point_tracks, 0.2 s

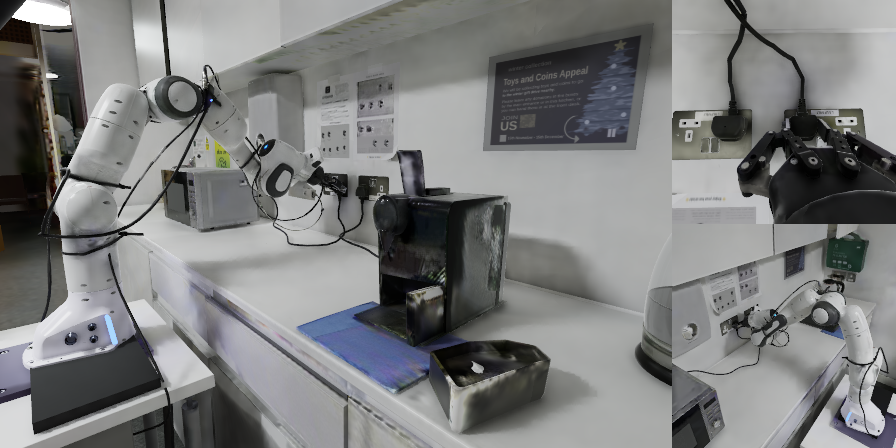R 11 -132 1394, 68 32 66, -65 -16 75, 50. Camera 327, 0 -98 -19
0: (316.1, 175.9, 1.315)
1: (345.1, 189.7, 1.368)
2: (333.0, 188.0, 1.420)

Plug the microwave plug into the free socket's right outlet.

0: (314.7, 176.0, 1.311)
1: (340.2, 189.3, 1.379)
2: (335.2, 188.6, 1.401)
